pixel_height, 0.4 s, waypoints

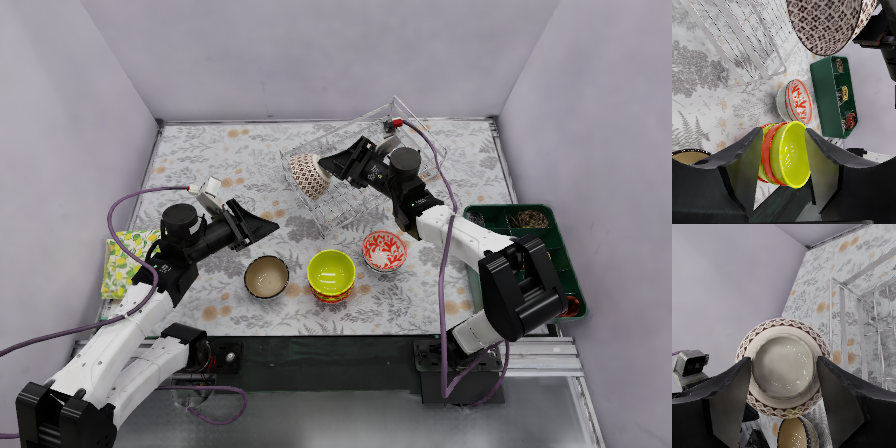R -18 634 507, -73 7 68, 42 82 38, 57. L -157 686 373, 67 31 67, 56 -81 -19, 37. Camera 888, -1 88 48, 100 1 0

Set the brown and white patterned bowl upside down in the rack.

R331163249521486459459 L272246173513514541501
